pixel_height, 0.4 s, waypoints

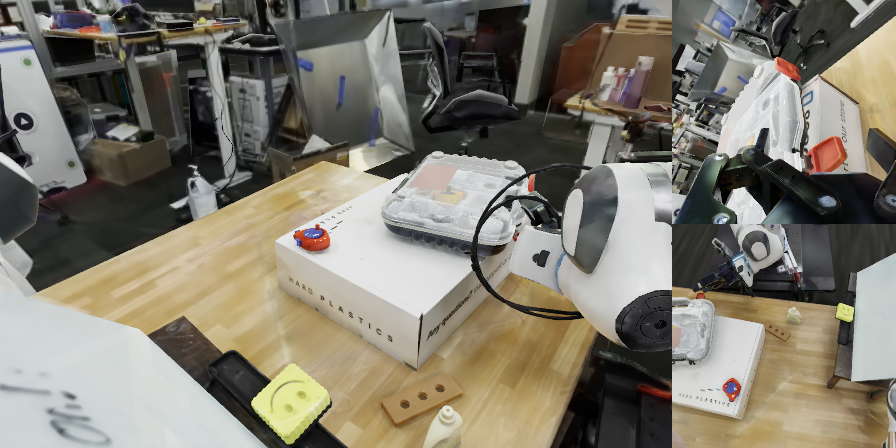R 329 371 619, 14 27 95, 52 80 -30, 85. Camera 538, -1 50 87, 100 3 0

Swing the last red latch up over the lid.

R526222171502498498500
